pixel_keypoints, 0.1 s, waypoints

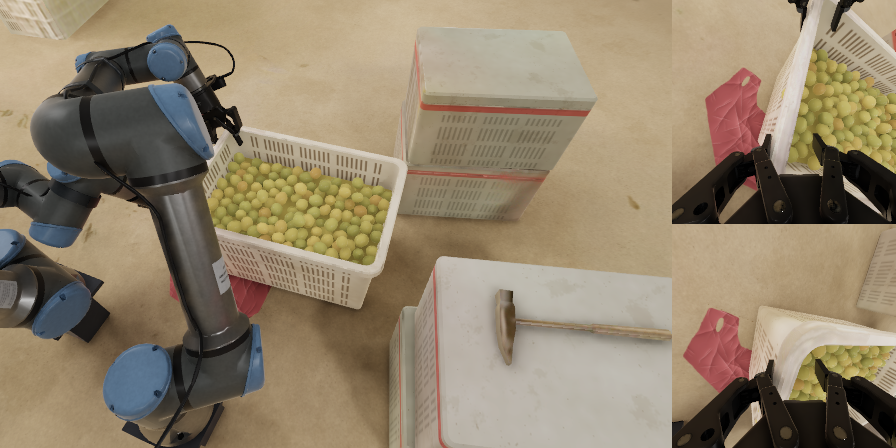R -295 -220 1129, 38 73 56, 92 -23 -33, 56. L -362 -51 994, 37 19 91, 92 -23 -32, 56. Camera 1073, 0 -57 -82

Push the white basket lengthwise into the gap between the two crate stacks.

R373323492383387495409374493 L318450500369463499344475500
